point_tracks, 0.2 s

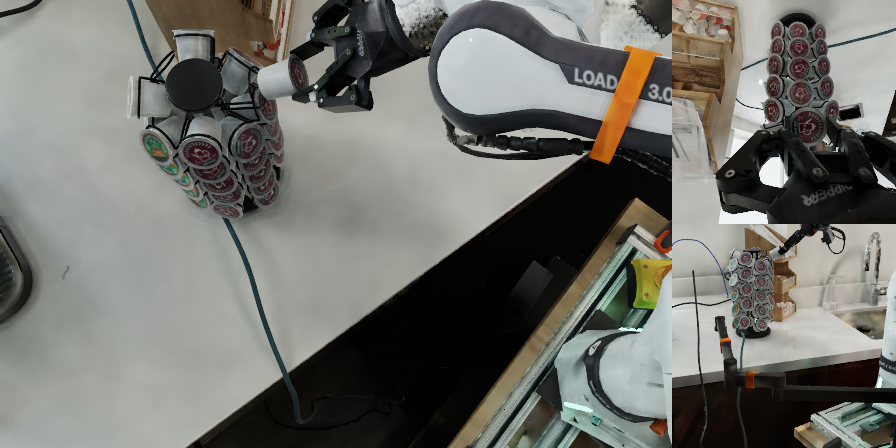R -39 -172 746, -71 19 68, 6 98 -21, 49. Camera 1029, 0 -22 -98
0: (381.1, 34.7, 0.665)
1: (300.8, 47.5, 0.754)
2: (303.7, 103.3, 0.739)

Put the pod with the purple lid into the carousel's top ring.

0: (380.3, 41.6, 0.663)
1: (301.2, 67.4, 0.748)
2: (301.3, 90.6, 0.742)
